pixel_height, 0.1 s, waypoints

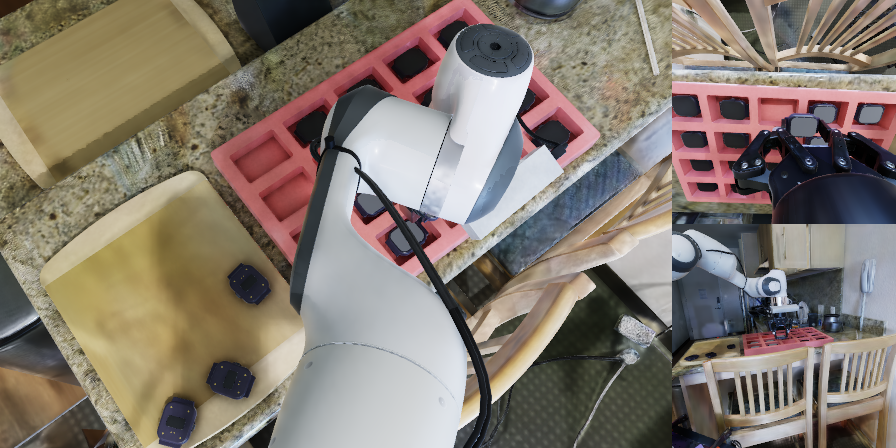R 145 779 328, 1 100 -2, -79 -1 -62, 61. Camera 848, 0 94 35, 100 0 0

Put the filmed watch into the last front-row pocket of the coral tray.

R457194072501500501489
